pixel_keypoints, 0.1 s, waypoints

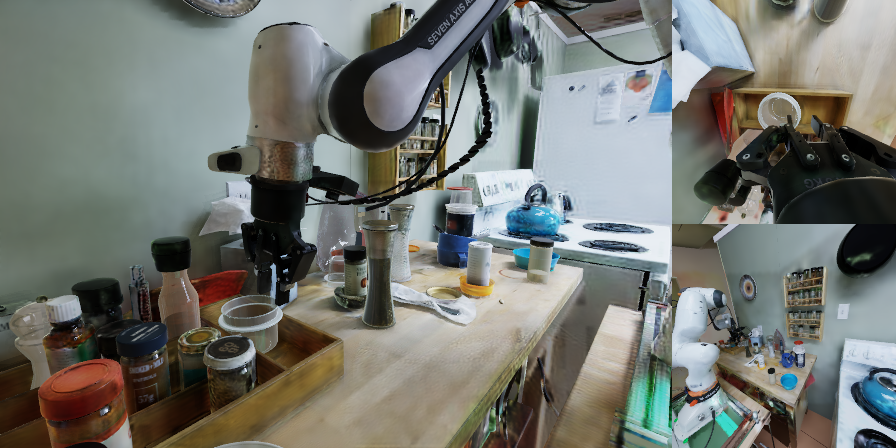R -92 98 500, -10 96 27, 74 26 -62, 38. Camera 301, 0 -98 -19

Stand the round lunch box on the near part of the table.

R439507513424612509446634515
